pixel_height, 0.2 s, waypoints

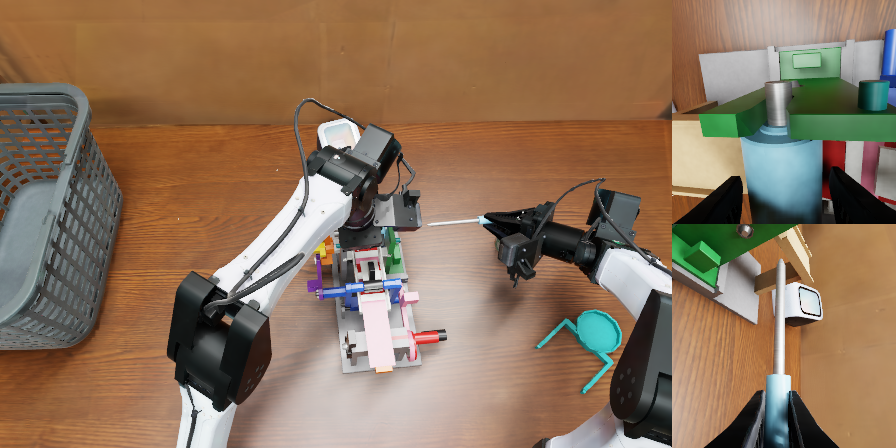R 266 722 398, -76 35 54, -4 -86 50, 13. L 40 718 380, 14 97 21, 10 20 -98, 49. Camera 866, -1 88 48, 100 1 0

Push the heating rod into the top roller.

R492221145500500500487 L362228168499500500499
